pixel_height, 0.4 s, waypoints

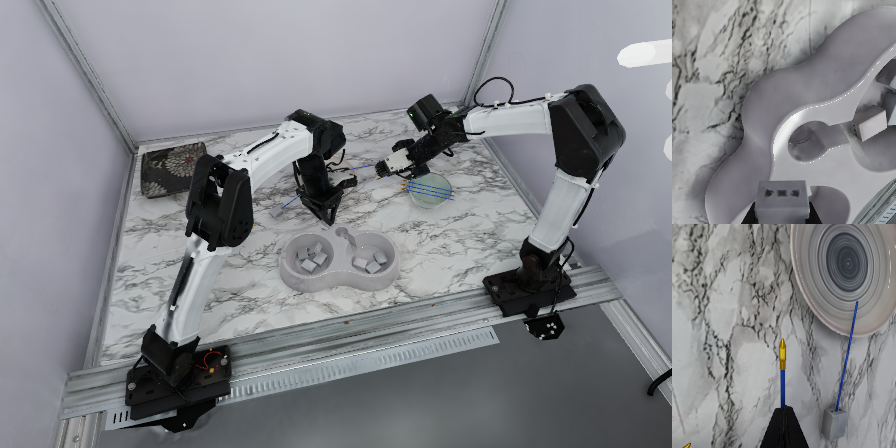R 153 680 687, -54 82 17, -42 -44 79, 1. L -19 679 528, 21 95 -22, 68 -30 -67, 23. Camera 768, 0 80 60, 100 0 0

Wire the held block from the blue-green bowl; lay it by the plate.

R369168101524462512499 L328209102489465494487
